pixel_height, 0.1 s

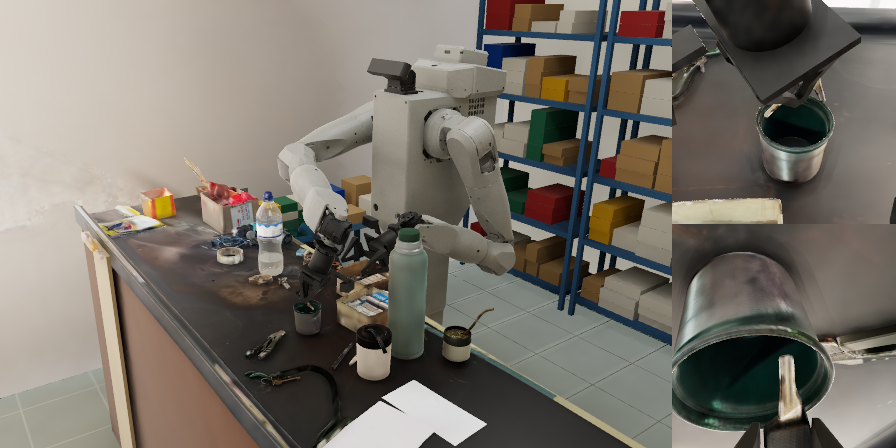R -79 742 1464, -37 93 -1, -39 -16 -91, 21. L 51 683 1545, -78 35 -52, -57 -2 82, 89. Camera 844, 0 34 94, 100 0 0

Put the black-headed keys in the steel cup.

R307300095500500501479 L354264163
